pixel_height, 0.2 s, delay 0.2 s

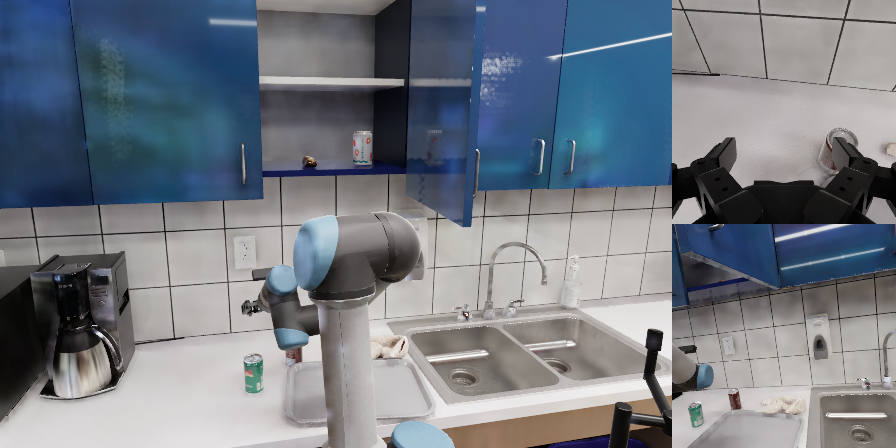R -207 546 1256, -28 60 75, 94 -1 35, 85. Camera 784, 0 22 98, 100 0 0

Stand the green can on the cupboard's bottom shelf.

R256354132503496502501
